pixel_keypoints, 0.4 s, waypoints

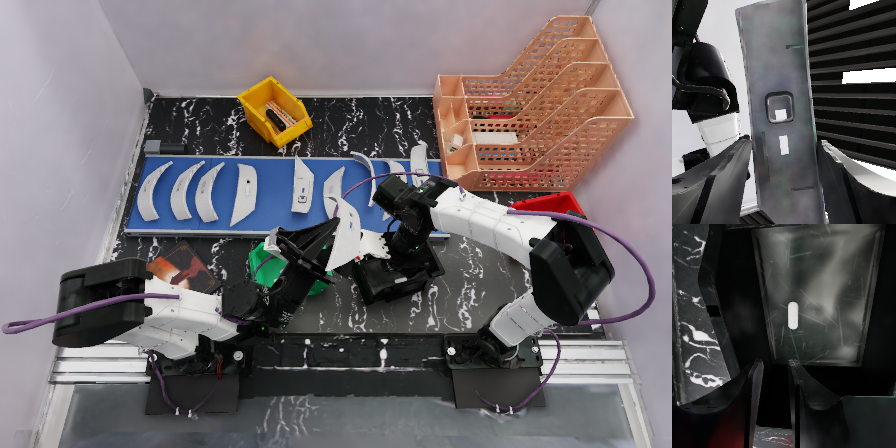R 150 97 935, -22 62 75, -25 -78 57, 17. L 10 11 700, 53 -84 4, -66 -45 -60, 48. Camera 946, 1 -49 -87

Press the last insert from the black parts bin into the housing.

R581528538567580543562563537 L466604500501505519511515482
